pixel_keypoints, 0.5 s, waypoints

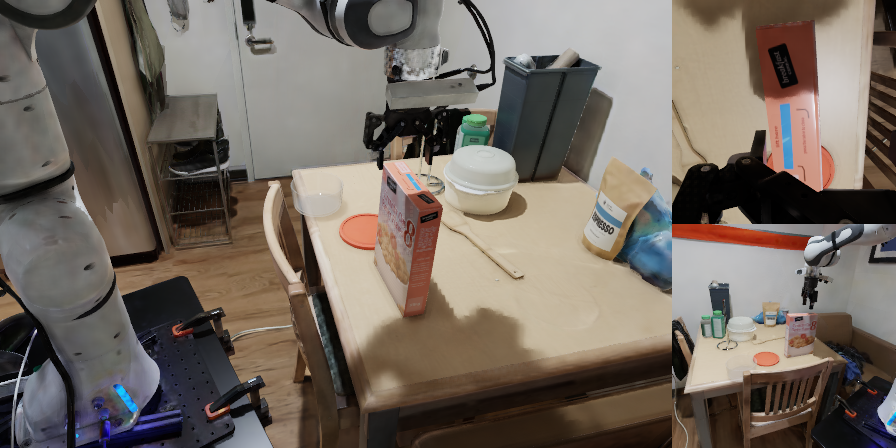R 126 -107 818, 3 83 56, -99 12 -11, 88. Camera 688, 0 -83 -56

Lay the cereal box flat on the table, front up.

R585321503604410510552420496
